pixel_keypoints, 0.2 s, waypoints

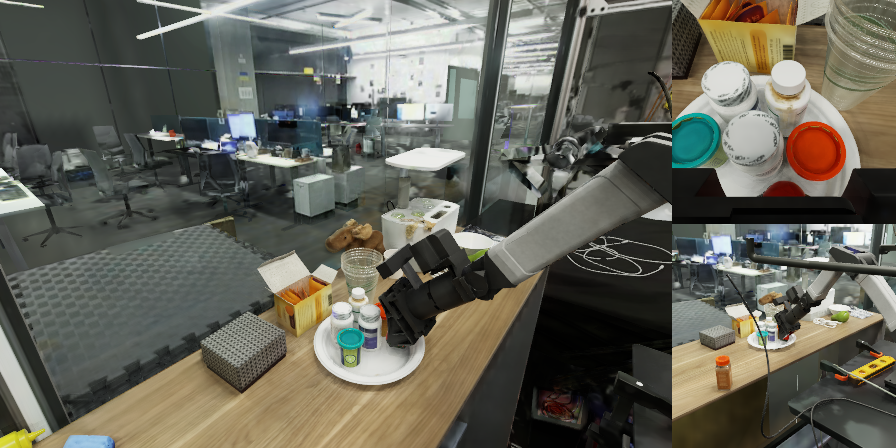R 121 223 641, -56 48 67, 61 -31 73, 34. Camera 472, -2 -93 -36

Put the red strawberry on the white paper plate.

R608643500558673520563665482
